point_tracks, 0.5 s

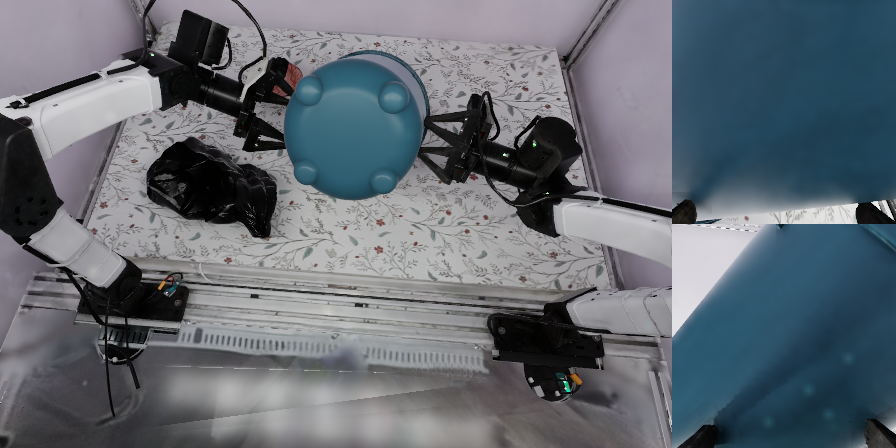R 157 -147 670, -91 -37 18, 6 33 94, 93. L -77 -180 684, 91 29 31, -11 87 -48, 94. Camera 768, 2 -42 -91
0: (496.2, 162.1, 0.648)
1: (433.1, 119.3, 0.616)
2: (422.2, 154.9, 0.723)
10: (224.1, 94.7, 0.647)
11: (286.6, 146.6, 0.657)
12: (297.3, 98.3, 0.712)

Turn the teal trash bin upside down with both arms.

0: (482.6, 167.7, 0.640)
1: (415.2, 126.2, 0.617)
2: (405.0, 180.0, 0.703)
10: (236.8, 98.7, 0.660)
11: (289.5, 147.0, 0.627)
12: (307.7, 123.6, 0.720)
